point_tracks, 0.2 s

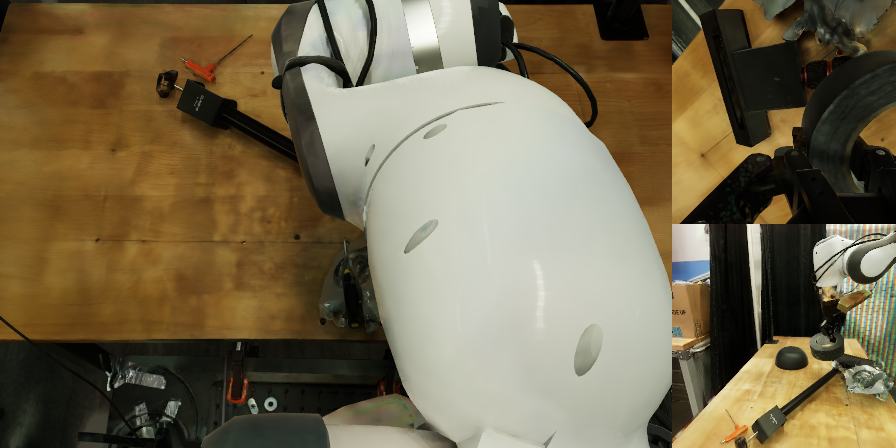R 130 -76 754, 24 55 80, -71 -46 53, 29. Camera 817, 0 -41 -91
0: (430.5, 92.0, 0.658)
1: (458.2, 170.6, 0.741)
2: (426.1, 154.3, 0.767)

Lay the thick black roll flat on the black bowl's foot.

0: (484.2, 47.4, 0.684)
1: (481.9, 118.6, 0.784)
2: (468.7, 111.3, 0.792)
